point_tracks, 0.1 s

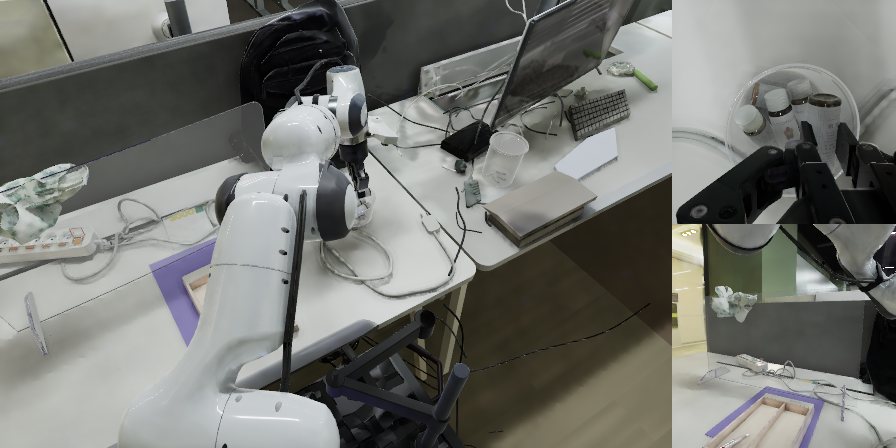R 65 -90 1254, 15 76 63, 28 57 -77, 22. Camera 981, 0 -67 -75
0: (354.2, 153.6, 1.179)
1: (357.4, 187.4, 1.270)
2: (362.3, 195.2, 1.238)

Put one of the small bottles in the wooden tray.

0: (343.0, 164.5, 1.137)
1: (347.6, 200.7, 1.220)
2: (348.8, 205.2, 1.204)
